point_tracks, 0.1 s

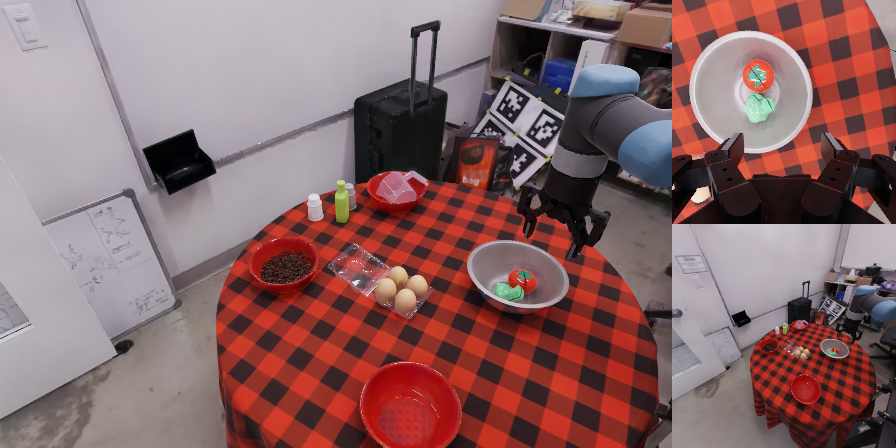R 383 31 762, 4 79 62, 66 44 -61, 71. Camera 712, -4 -79 -62
0: (570.1, 184.9, 0.689)
1: (526.7, 230.1, 0.790)
2: (575.8, 253.9, 0.735)

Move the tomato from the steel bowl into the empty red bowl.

0: (547.5, 202.8, 0.783)
1: (514.9, 238.9, 0.889)
2: (550.1, 265.4, 0.824)
